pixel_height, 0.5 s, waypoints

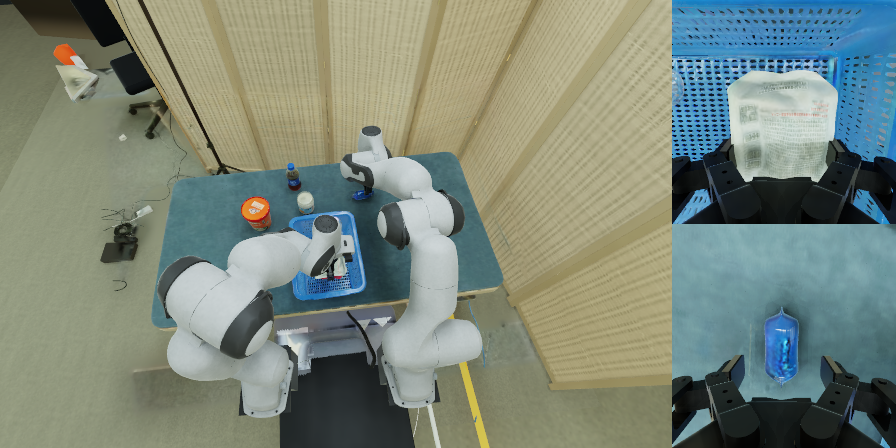R 112 1118 826, -1 100 0, 20 0 -98, 68. L -41 1100 437, -1 100 -1, 12 -1 -99, 71. Camera 1205, -1 87 49, 100 1 0

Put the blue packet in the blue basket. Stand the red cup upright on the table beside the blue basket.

R364186085500500499501 L330274027501499500514
